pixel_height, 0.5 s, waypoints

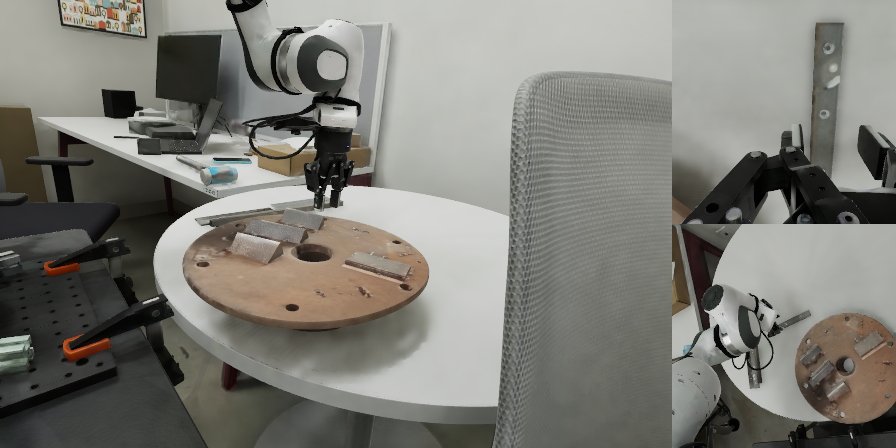R 1 233 762, -2 100 -1, 65 2 76, 42. Camera 298, 3 34 94, 100 -9 0

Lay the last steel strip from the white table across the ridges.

R326227012501499499499
